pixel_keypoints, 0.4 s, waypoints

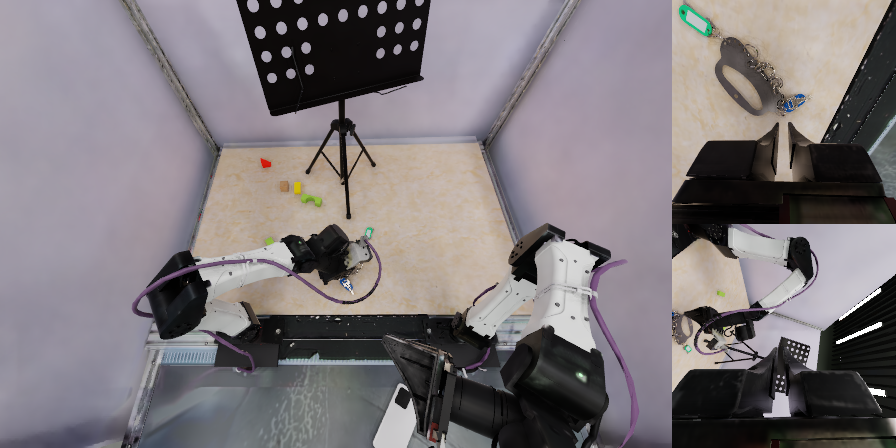R 82 185 408, -92 -17 36, -30 -30 -91, 9. L 4 152 824, 51 31 80, 28 83 -49, 12. Camera 860, -4 -48 -87

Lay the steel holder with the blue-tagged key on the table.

R641727500555682495553685505 L479560491502578495500567490
